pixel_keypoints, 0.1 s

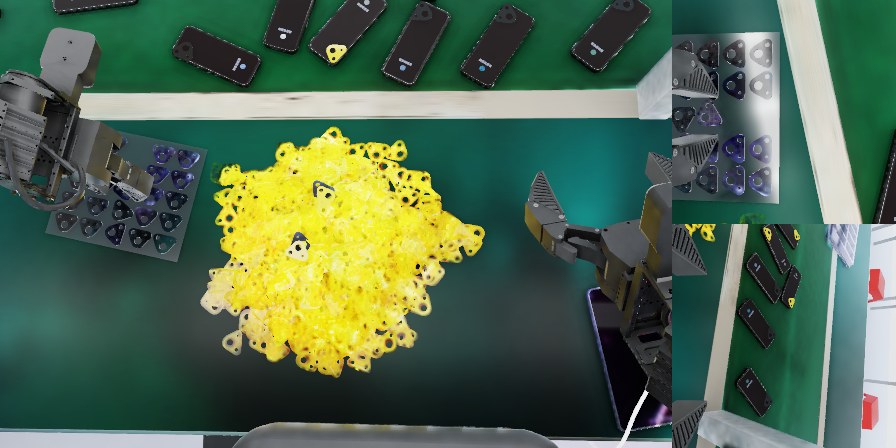R 262 -64 749, -11 -66 74, 99 -17 -1, 108. L -265 -47 890, 4 21 98, 98 20 -8, 37. Camera 870, -4 -20 -98

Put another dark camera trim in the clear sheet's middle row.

L271391477329446479283426481
